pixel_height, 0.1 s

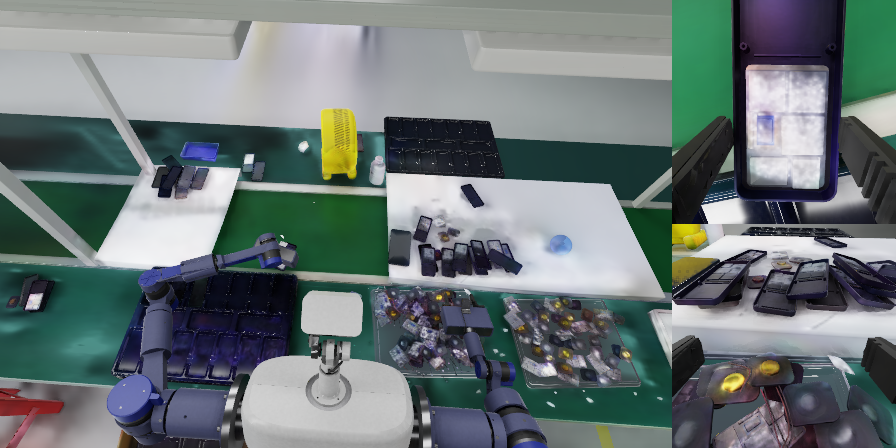R 446 1200 507, 6 35 94, 100 -2 -5, 82. L -197 1228 666, 2 97 26, 94 7 -33, 51. Camera 1308, 1 83 56, 100 -1 0

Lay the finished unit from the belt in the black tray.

R458297109 L274266087497527501459
